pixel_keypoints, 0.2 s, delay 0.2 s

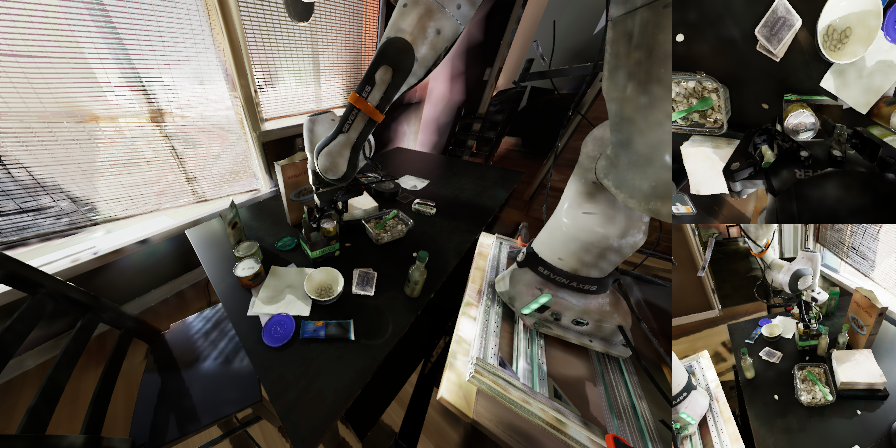R -26 10 678, 5 80 59, -89 30 -34, 78. Camera 541, -4 -80 -59

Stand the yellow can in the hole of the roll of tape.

R490457500500500490485508510
